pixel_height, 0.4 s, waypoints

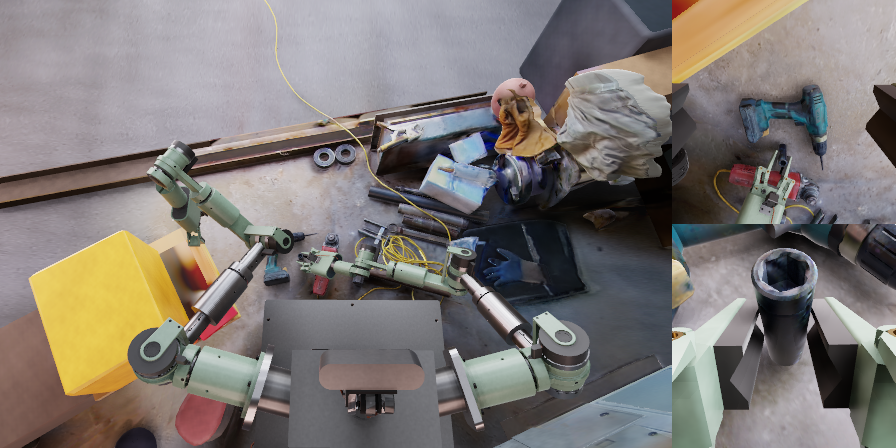R -125 1436 409, -66 68 33, 45 0 89, 22. L -406 1082 406, -3 100 0, -1 0 100, 75. Camera 1491, 1 93 36, 100 -1 0

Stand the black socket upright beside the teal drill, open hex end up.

R303259053500500500478 L203229409
